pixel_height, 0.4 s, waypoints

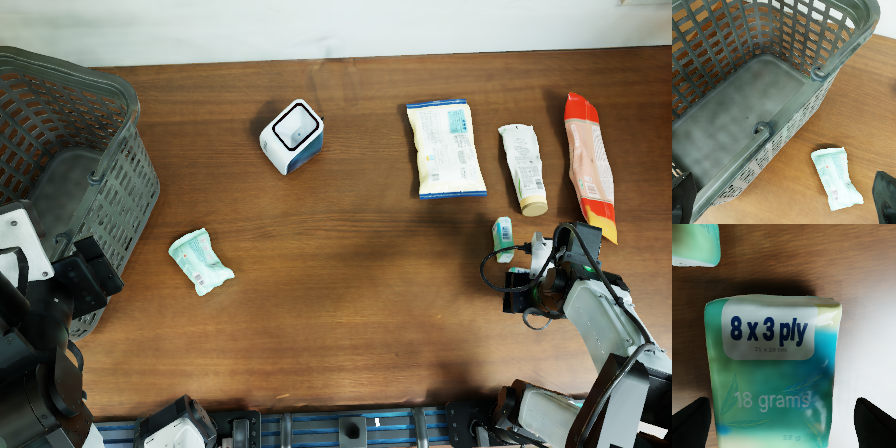R 346 892 205, 7 98 18, 99 -5 -11, 71. L -317 544 170, -32 62 71, 91 0 41, 89. Camera 919, 0 93 36, 100 0 0

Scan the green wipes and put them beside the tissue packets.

R530274127506495499501 L053258375500500500501
